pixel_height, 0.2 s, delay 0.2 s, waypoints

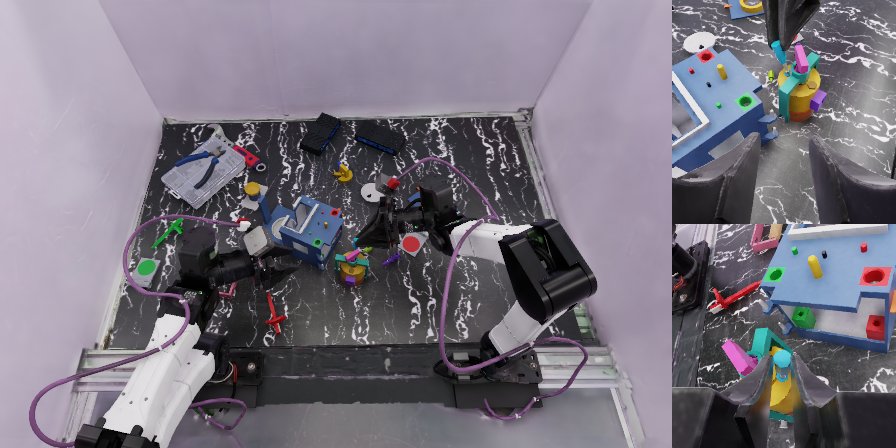R 44 831 441, -98 19 0, 8 39 92, 13. L -106 777 365, 90 20 40, 40 1 -91, 35. Camera 962, -1 87 50, 100 1 0

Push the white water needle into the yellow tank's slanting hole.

R359242120500499500487 L290259184500499500501
